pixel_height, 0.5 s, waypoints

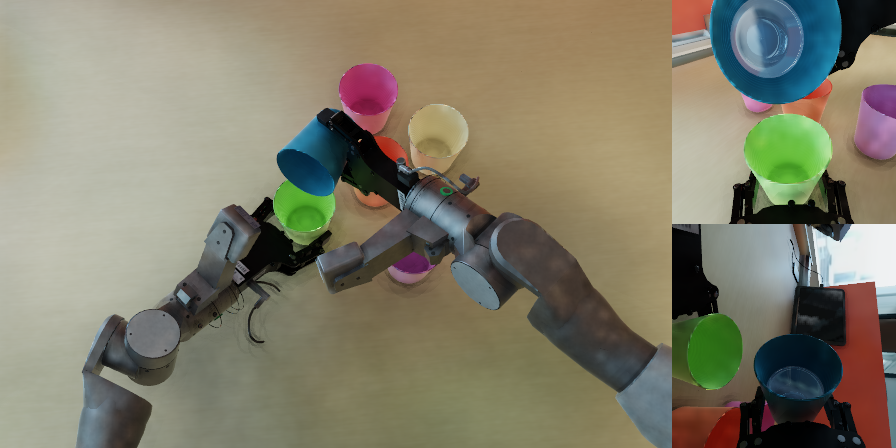R -4 916 434, -67 32 67, -14 -94 31, 65. L -43 1038 377, 67 31 67, 71 0 -70, 65. Camera 1071, 0 94 34, 100 0 0

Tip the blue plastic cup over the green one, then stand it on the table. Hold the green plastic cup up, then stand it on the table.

R333139157524489477488 L303221032500500500488
